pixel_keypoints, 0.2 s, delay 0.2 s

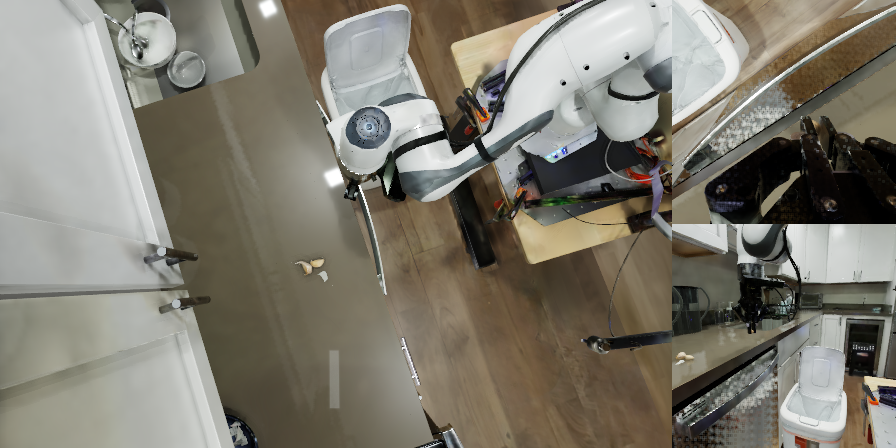R 45 -102 1088, -1 14 99, -27 95 -14, 12. Camera 1149, 0 -12 -99

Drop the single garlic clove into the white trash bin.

R536372501532389500531401502
